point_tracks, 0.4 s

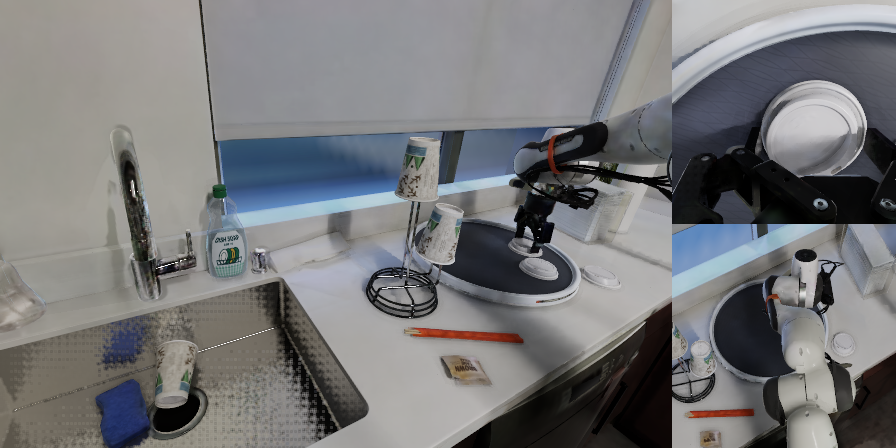R 570 65 978, -5 91 41, -2 41 -91, 85. Camera 469, 5 -91 -42
0: (537.9, 208.6, 0.928)
1: (517.1, 237.8, 1.025)
2: (535.0, 254.3, 0.930)

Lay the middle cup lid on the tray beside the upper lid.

0: (552.8, 188.6, 0.868)
1: (529.3, 221.7, 0.965)
2: (549.8, 237.5, 0.870)
